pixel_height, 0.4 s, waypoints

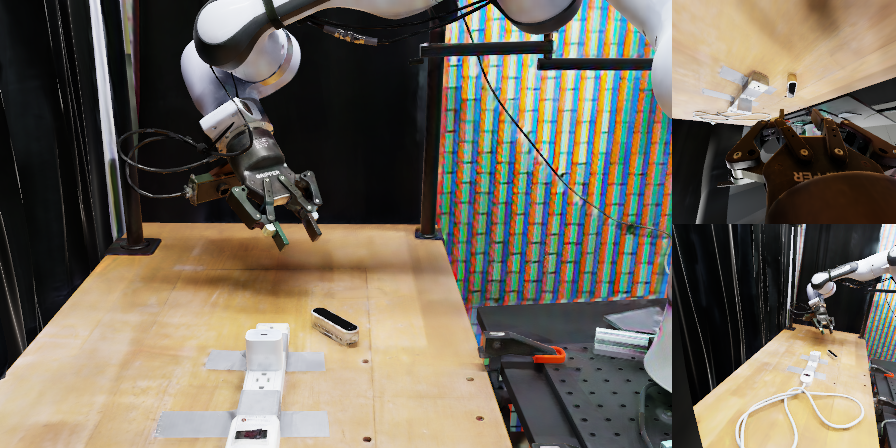R -53 349 919, 46 67 -58, 79 -1 62, 52. Camera 468, 0 34 94, 100 0 0

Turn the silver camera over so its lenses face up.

R304232130495500498501
